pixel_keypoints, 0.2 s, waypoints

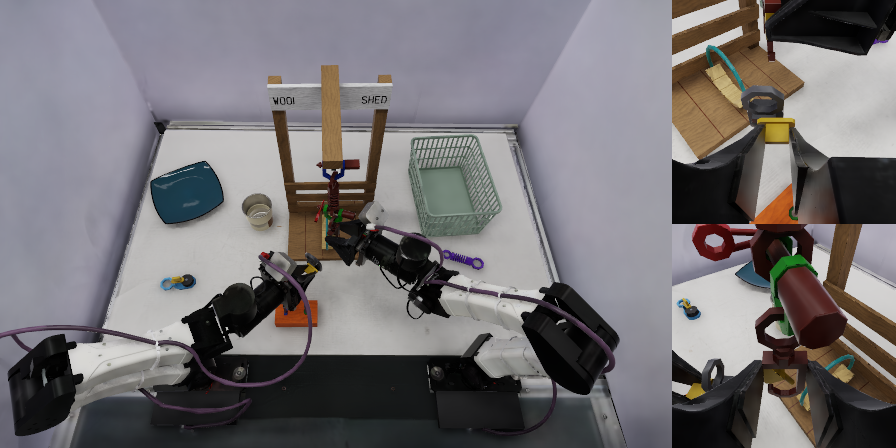R 0 19 863, -83 -49 28, 56 -71 42, 33. L -63 104 866, 67 -58 47, 74 53 -41, 18. Camera 956, 1 -51 -86

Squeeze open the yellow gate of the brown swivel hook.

R551542512496524501500512487 L430628502474577508468569499
